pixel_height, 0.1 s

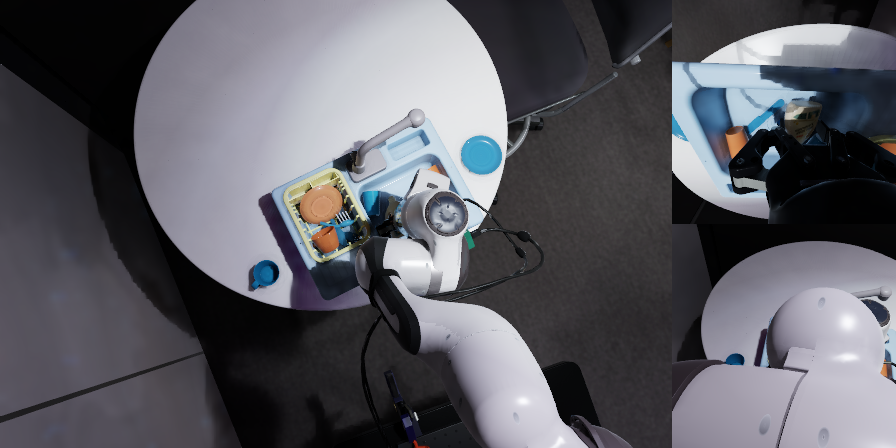R 142 1083 196, -8 98 15, -89 0 -45, 60. Camera 1145, 0 99 17, 100 0 0

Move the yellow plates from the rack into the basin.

R400219065500500500476
